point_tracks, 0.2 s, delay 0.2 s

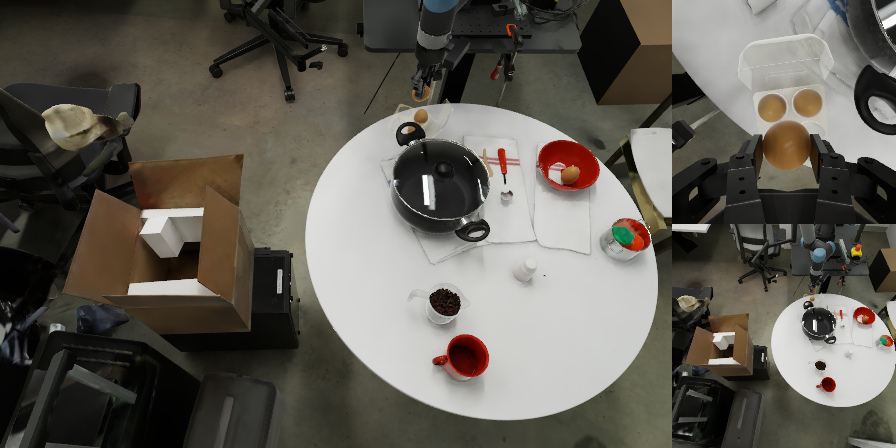R 233 -365 1259, 1 48 88, -54 74 -39, 37. Camera 1106, 0 -47 -88
0: (430.6, 51.0, 1.154)
1: (428.3, 80.3, 1.270)
2: (418.3, 93.7, 1.248)

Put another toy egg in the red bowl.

0: (482.0, 56.8, 1.088)
1: (481.2, 94.5, 1.189)
2: (478.2, 99.8, 1.181)
